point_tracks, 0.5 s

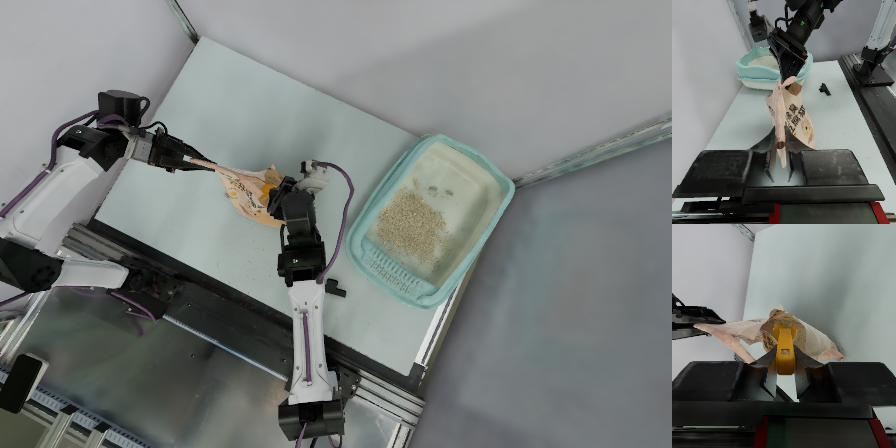R -142 -76 694, -35 -71 62, 78 15 61, 21. L -297 -137 662, 95 30 3, -31 95 6, 10. Camera 907, 1 -11 -99
0: (290.1, 227.9, 0.620)
1: (270.1, 190.8, 0.681)
2: (285.4, 194.4, 0.706)
10: (158.1, 148.9, 0.658)
11: (206.5, 171.3, 0.663)
12: (210.1, 158.8, 0.662)

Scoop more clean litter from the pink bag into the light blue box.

0: (290.1, 227.8, 0.621)
1: (275.5, 190.7, 0.688)
2: (283.0, 192.5, 0.700)
10: (158.2, 148.9, 0.658)
11: (207.2, 169.2, 0.663)
12: (209.6, 160.9, 0.662)
